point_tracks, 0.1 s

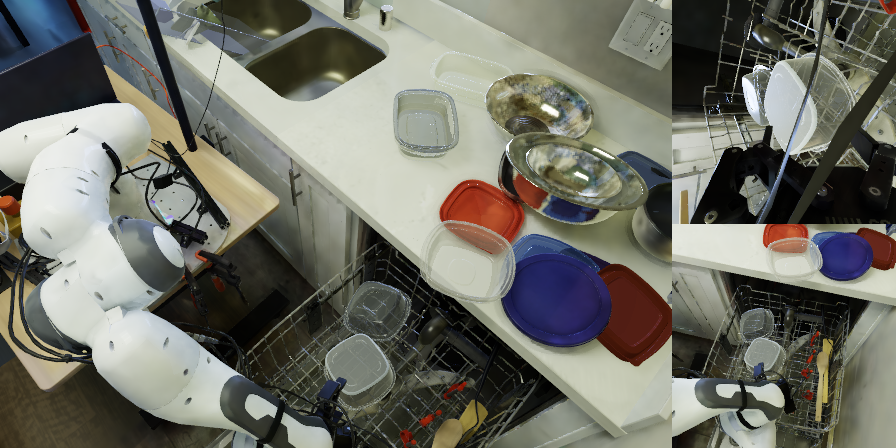R 12 401 1027, 44 -25 86, -8 94 32, 87. Camera 812, 0 -57 -82
0: (316.5, 430.1, 0.923)
1: (343.1, 377.0, 1.009)
2: (339.1, 414.7, 1.044)

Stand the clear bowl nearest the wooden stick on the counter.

0: (320.6, 430.3, 0.939)
1: (346.3, 378.1, 1.025)
2: (342.1, 415.4, 1.059)
